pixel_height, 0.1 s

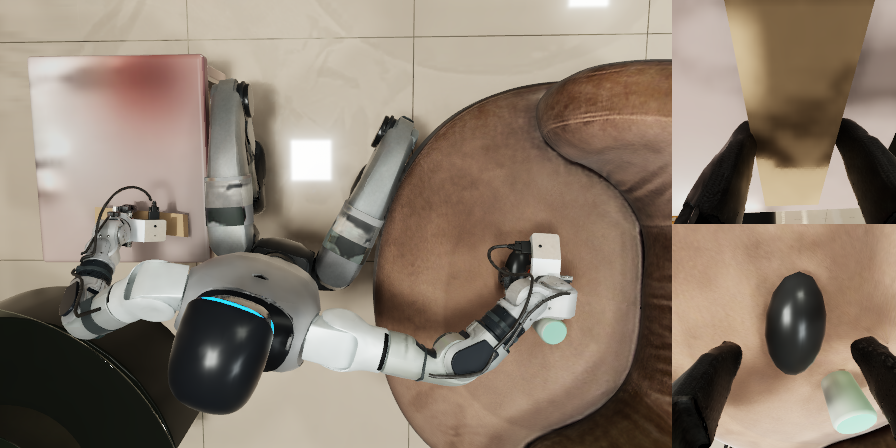R 307 1032 -232, -1 100 1, 100 1 -6, 73. L -505 1221 -161, -15 99 1, -8 0 -100, 46. Camera 1546, -4 99 -13, 100 4 0

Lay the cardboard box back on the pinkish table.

R522271481499500499501 L135221309501500499457
